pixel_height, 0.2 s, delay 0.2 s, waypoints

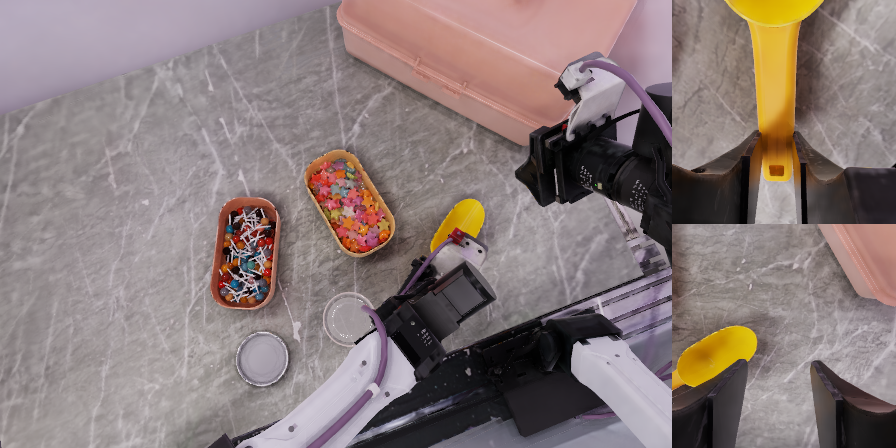R 263 550 217, -32 71 62, 89 0 46, 46. L 122 720 48, 26 88 40, 84 0 -54, 22. Camera 752, -1 97 24, 100 1 0

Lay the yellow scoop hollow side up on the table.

R537163201500500500501 L416299031501500499512
